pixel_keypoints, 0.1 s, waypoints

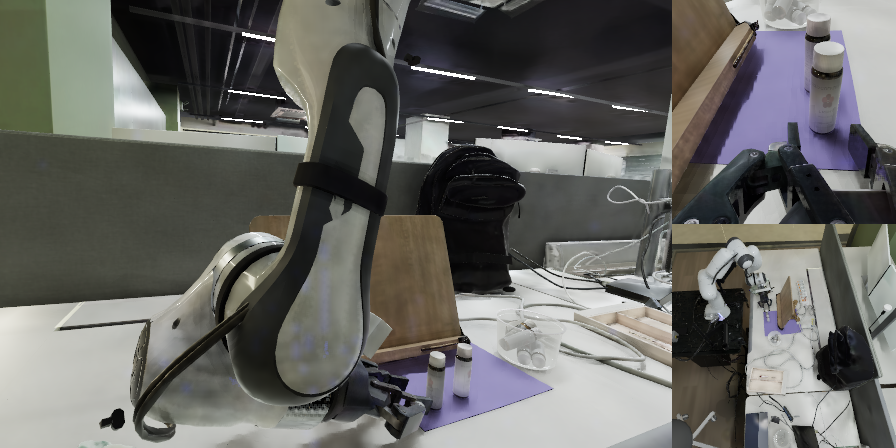R 104 235 457, 77 35 53, 50 18 -85, 42. Camera 311, 4 -99 -11

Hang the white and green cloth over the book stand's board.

R489629440544671429570704425
